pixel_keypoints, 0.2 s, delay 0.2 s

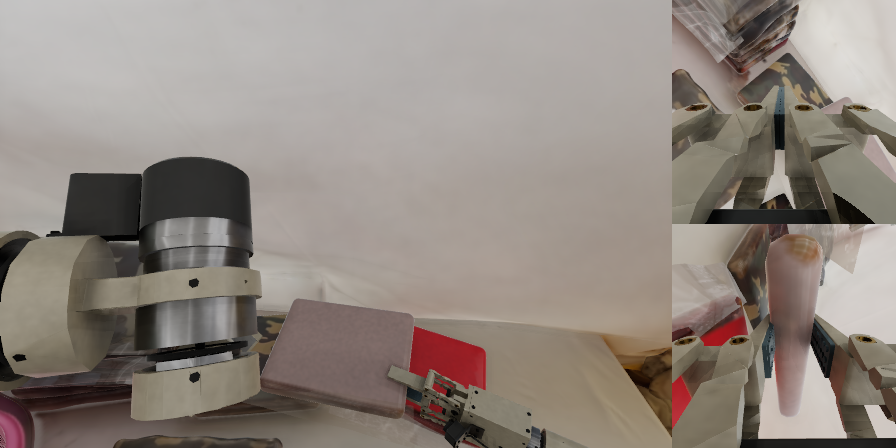R 101 256 521, -87 -21 44, -8 -82 -56, 25. L -161 170 439, -30 30 91, 62 -66 42, 0. Base. Camera 627, 0 -80 -60

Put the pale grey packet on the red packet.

R700779512615737490617727517 L380693500389675500378693500
